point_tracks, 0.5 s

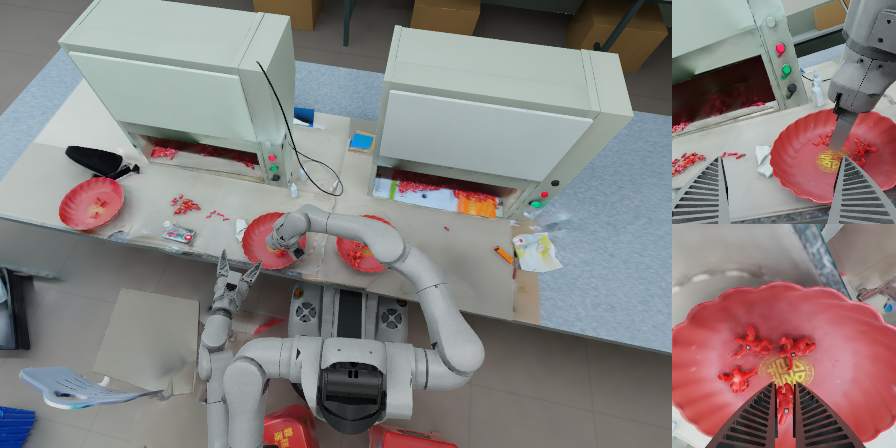R -229 69 1404, -28 16 95, -71 63 -31, 17. L -326 117 1271, 4 -63 78, 94 29 19, 119. Camera 1321, 0 -48 -88
0: (280.7, 238.2, 1.290)
1: (280.3, 238.8, 1.410)
2: (272.8, 245.1, 1.398)
10: (233.4, 283.7, 1.178)
11: (261.8, 263.0, 1.284)
12: (222.5, 252.1, 1.258)

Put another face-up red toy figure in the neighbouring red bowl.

0: (279.5, 239.8, 1.309)
1: (279.1, 240.5, 1.429)
2: (272.2, 246.3, 1.418)
10: (233.4, 283.7, 1.178)
11: (261.8, 263.0, 1.284)
12: (222.6, 252.1, 1.258)
